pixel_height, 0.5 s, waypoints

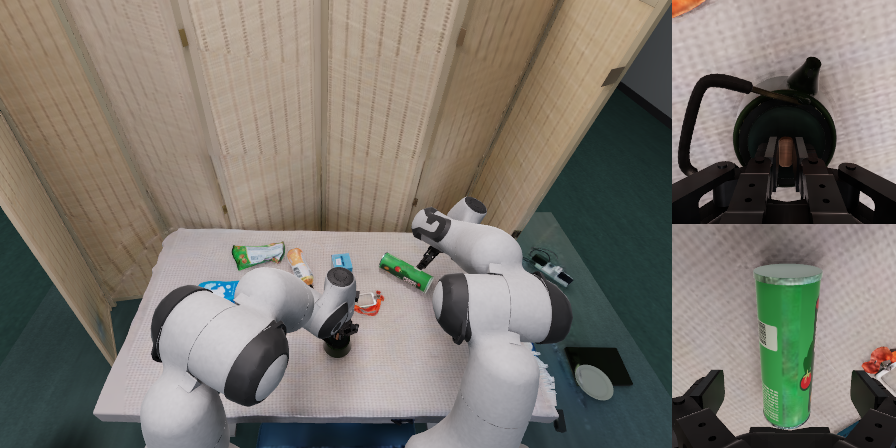R 338 971 739, -21 97 14, -58 -1 -82, 85. L 24 1048 490, 0 100 0, 96 0 -27, 11. Camera 1134, 1 73 68, 100 -2 0

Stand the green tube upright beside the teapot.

R409269060500500500500 L338332100500500500539
